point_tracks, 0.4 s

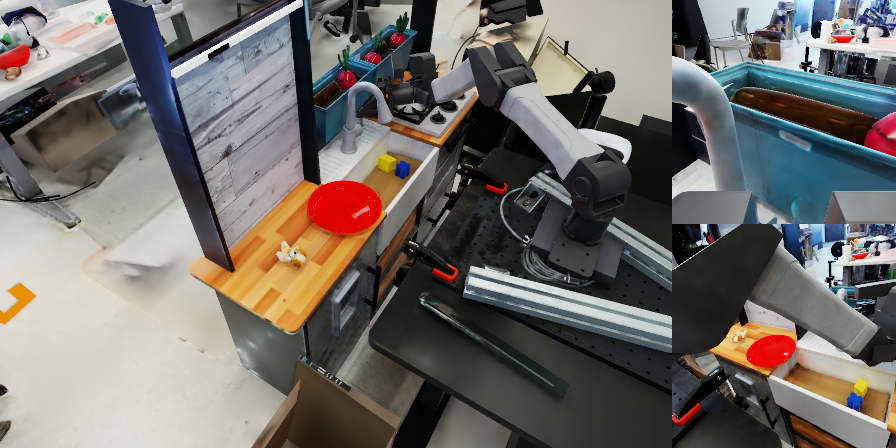R 69 -306 1211, -99 10 13, 1 -74 68, 10. Camera 880, 0 -68 -74
0: (404.5, 108.1, 1.196)
1: (361.1, 117.0, 1.201)
2: (360.8, 110.8, 1.222)

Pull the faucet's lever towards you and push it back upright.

0: (403.5, 107.0, 1.191)
1: (359.9, 115.7, 1.202)
2: (360.0, 110.7, 1.221)
